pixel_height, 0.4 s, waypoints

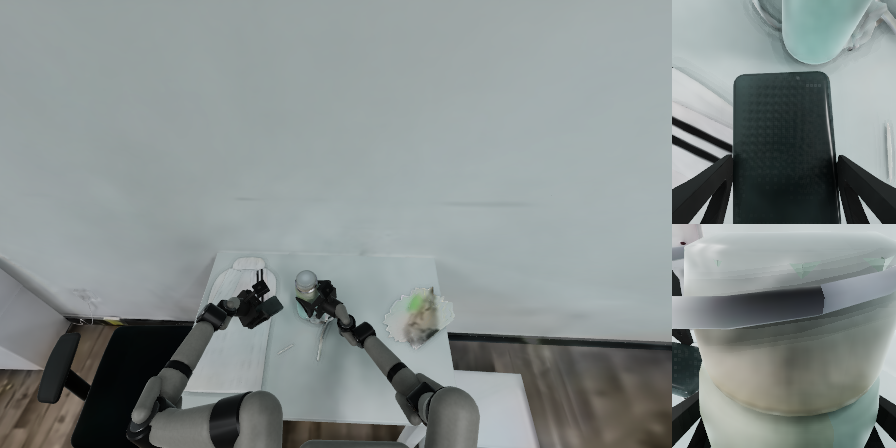R -129 1049 616, -81 4 58, 58 0 81, 80. L -275 1074 557, 48 82 32, 56 0 -83, 64. Camera 1180, -2 75 66, 100 3 0

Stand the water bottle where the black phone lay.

R306288152500500500459 L263310107500500500459
